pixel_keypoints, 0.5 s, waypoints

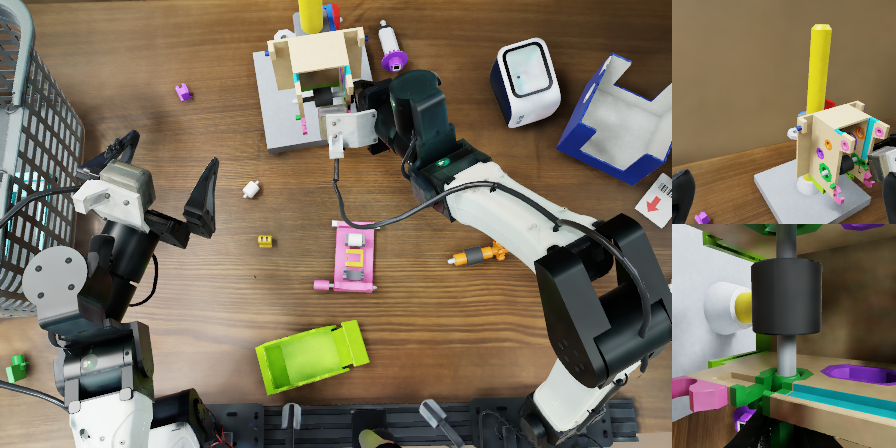R 38 -199 845, -43 -59 68, -9 -72 -68, 14. L -186 -77 637, 34 -90 28, 94 32 -9, 94. Camera 903, 0 -29 -96

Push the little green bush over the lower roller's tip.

R567357501526310496525292507 L285536473385416477288365481
